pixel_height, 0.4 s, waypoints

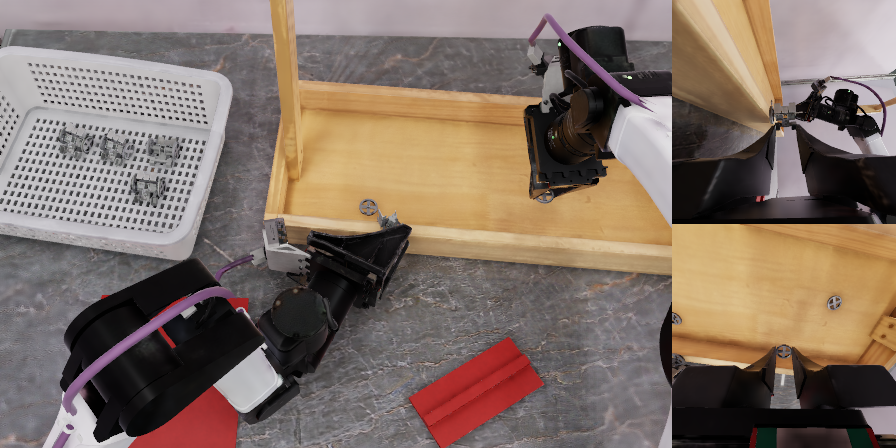R 264 761 465, -4 93 37, 100 1 10, 24. L 71 767 390, 47 2 88, 2 -100 1, 31. Camera 841, 0 88 47, 100 0 0

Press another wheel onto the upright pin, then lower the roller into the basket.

R508178120503503500476 L395239074500500500469
